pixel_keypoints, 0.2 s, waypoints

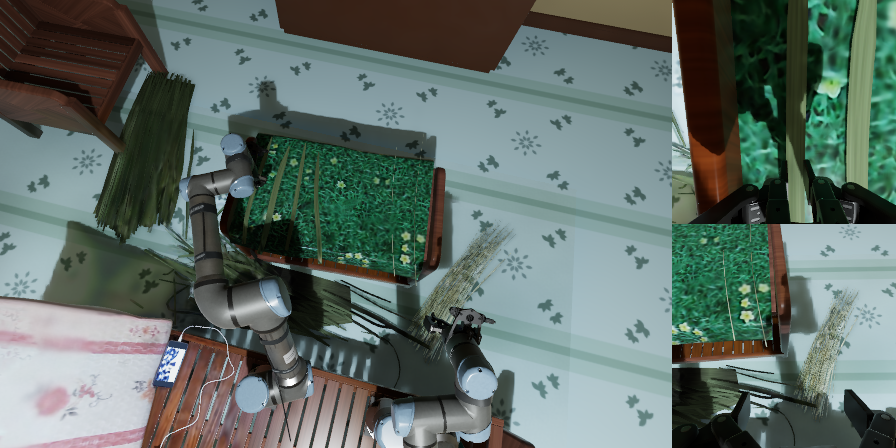R 329 281 1035, 10 -15 98, 97 23 -6, 88. L -324 -152 1384, 0 32 95, 98 20 -7, 18. Camera 1696, 0 -31 -95

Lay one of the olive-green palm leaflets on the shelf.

L412422498422443499417443498
